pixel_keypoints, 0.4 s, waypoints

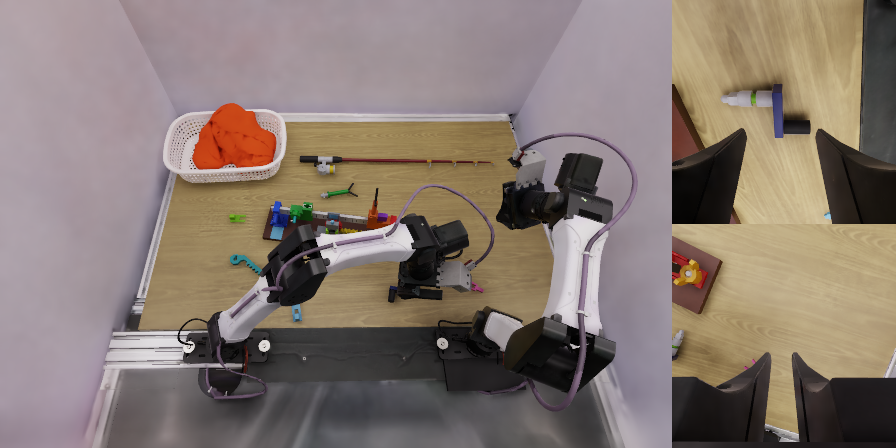R 387 -23 851, -22 -17 96, 95 -28 17, 18. L 180 151 919, 24 56 79, -20 83 -52, 61. Camera 938, 1 -49 -87

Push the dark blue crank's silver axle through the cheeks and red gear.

R706499500 L561565544566609551568586529
